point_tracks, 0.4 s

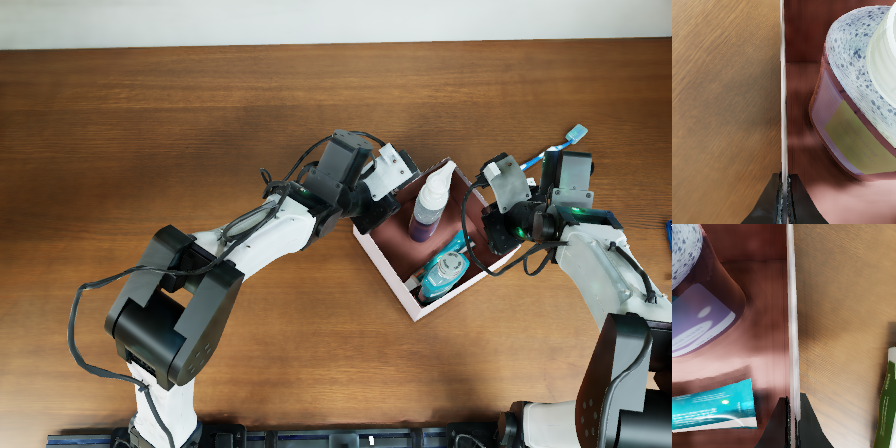R 250 -16 911, -27 -11 96, 85 -49 18, 4. L 89 -48 923, 61 -9 79, 53 78 -32, 3. Camera 920, -1 -37 -93
0: (533.8, 222.1, 0.796)
1: (483.5, 217.8, 0.909)
2: (495.1, 210.7, 0.913)
10: (346.8, 198.8, 0.828)
11: (393.6, 200.4, 0.919)
12: (385.7, 189.6, 0.927)

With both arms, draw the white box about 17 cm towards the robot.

0: (533.6, 223.4, 0.796)
1: (483.4, 219.5, 0.909)
2: (493.1, 213.4, 0.913)
10: (347.4, 201.6, 0.828)
11: (392.8, 202.8, 0.921)
12: (385.9, 193.6, 0.927)
